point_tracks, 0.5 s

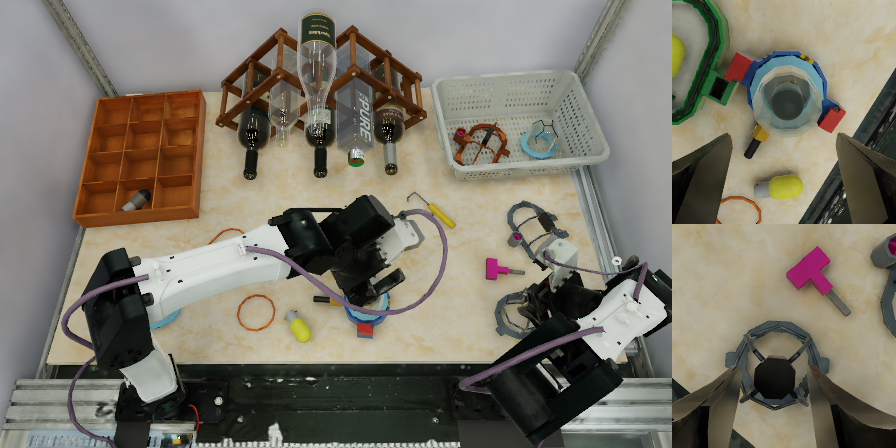R 357 138 898, -46 -19 87, 77 -57 28, 48. L 49 99 882, 49 22 84, 42 78 -45, 77. Camera 957, -4 -48 -87
0: (591.8, 323.4, 0.794)
1: (519.5, 311.0, 0.889)
2: (544.1, 288.0, 0.908)
10: (329.9, 269.3, 0.781)
11: (375.9, 302.2, 0.860)
12: (351.8, 257.1, 0.903)

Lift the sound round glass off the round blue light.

0: (596.9, 320.3, 0.776)
1: (522.2, 308.4, 0.870)
2: (547.8, 284.3, 0.890)
10: (339.9, 280.0, 0.822)
11: (382.9, 309.0, 0.904)
12: (356.9, 266.3, 0.947)
